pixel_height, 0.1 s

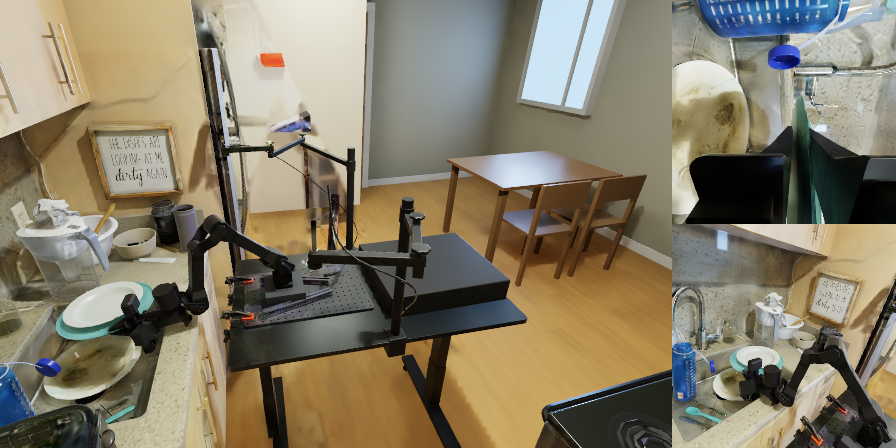R -649 742 790, -96 14 -25, -15 -99 0, 7. Camera 936, 0 45 90, 100 0 0

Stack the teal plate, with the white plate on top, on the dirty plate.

R105341182501498494493
